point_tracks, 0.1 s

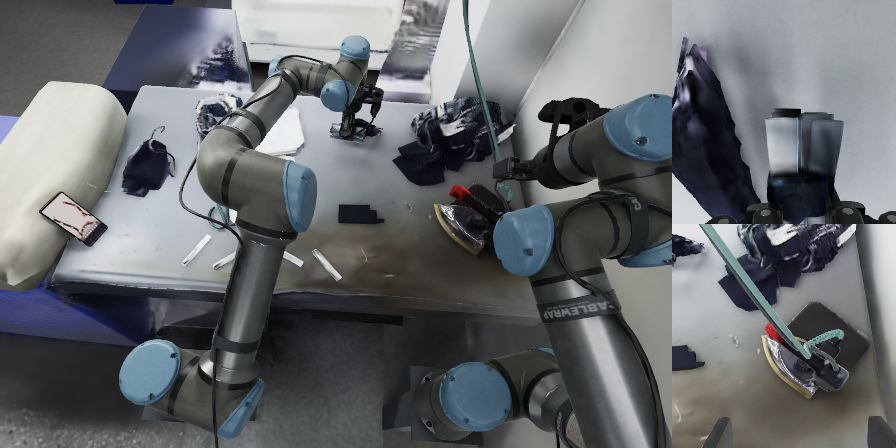R 360 -86 731, 3 6 100, 99 10 -4, 88. L 37 -291 1212, -2 49 87, -20 85 -49, 26. Camera 982, 2 -49 -87
0: (556.6, 166.4, 0.611)
1: (494.2, 177.0, 0.733)
2: (550.6, 182.2, 0.729)
10: (349.6, 104.4, 1.108)
11: (346.2, 138.5, 1.201)
12: (348.9, 127.9, 1.223)

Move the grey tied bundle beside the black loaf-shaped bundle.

10: (352.9, 109.1, 1.117)
11: (350.0, 139.7, 1.216)
12: (351.1, 135.0, 1.226)
